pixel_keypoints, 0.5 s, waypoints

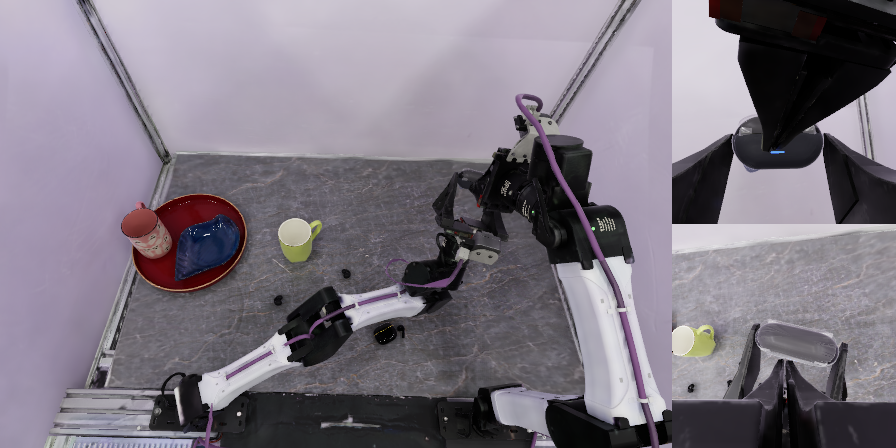R 256 -71 704, -16 -45 88, 97 10 23, 0. L 259 -73 726, 24 -91 -33, 97 26 0, 68. Camera 939, 1 -54 -84

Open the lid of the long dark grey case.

R680466507639423504649425503 L616527499654448499620435499
